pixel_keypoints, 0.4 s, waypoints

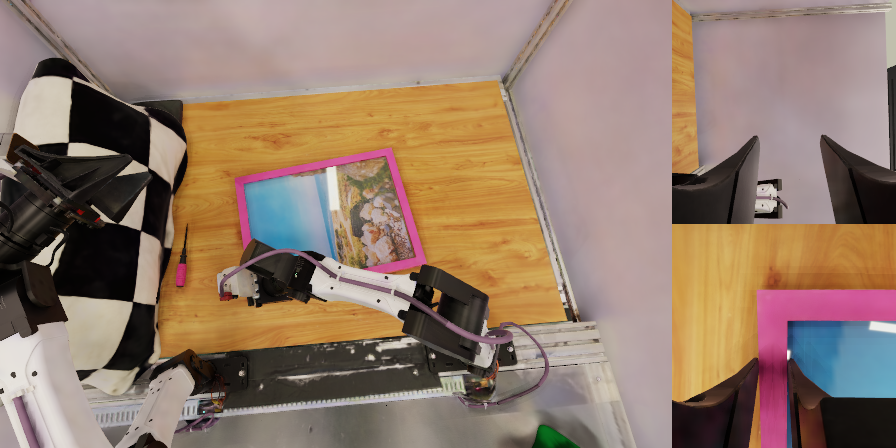R -153 161 802, -57 37 73, -21 -93 31, 21. L -271 -73 445, 60 -75 27, 2 -32 -95, 44. Camera 844, -1 -32 -95

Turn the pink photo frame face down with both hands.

R468570410433601404432587397 L220522500280398495308435504
